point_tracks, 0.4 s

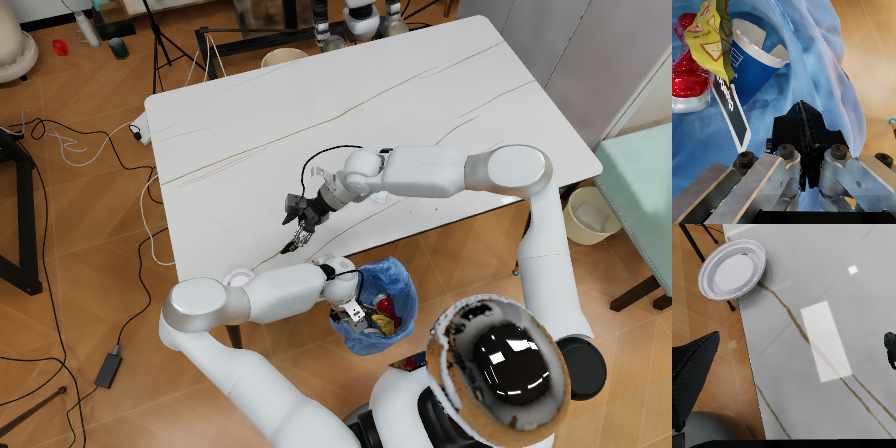R -142 38 1232, -68 54 49, -7 -71 70, 101. L 40 277 1337, 14 50 86, -82 55 -19, 4. Camera 1936, 0 -48 -88
0: (312.1, 213.1, 1.174)
1: (281.6, 256.1, 1.190)
2: (282.3, 222.1, 1.275)
10: (345.1, 306.8, 1.234)
11: (346.8, 323.8, 1.335)
12: (353.6, 318.9, 1.340)

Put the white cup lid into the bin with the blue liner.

0: (294.0, 224.8, 1.158)
1: (266.8, 269.8, 1.179)
2: (263.2, 232.4, 1.255)
10: (345.0, 306.7, 1.234)
11: (347.3, 323.3, 1.336)
12: (353.0, 319.2, 1.339)
